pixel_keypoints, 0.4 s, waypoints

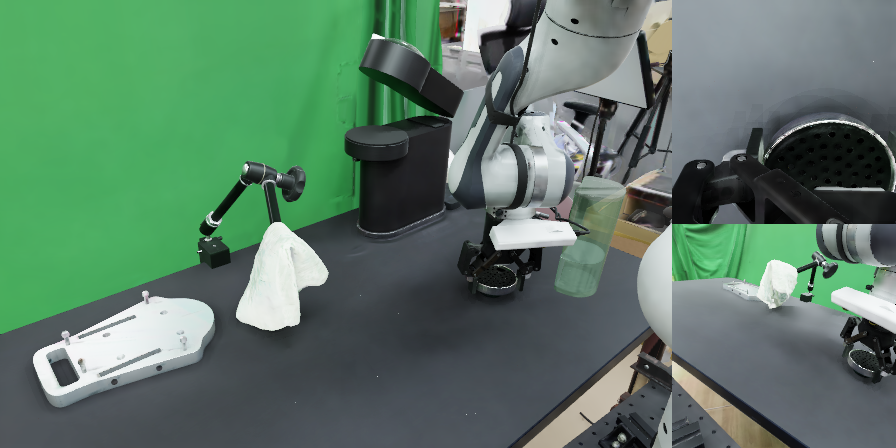R 302 125 1029, 0 89 45, -99 5 -10, 83. Camera 596, 0 -89 -46

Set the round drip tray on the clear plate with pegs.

R667517497673597496642601500
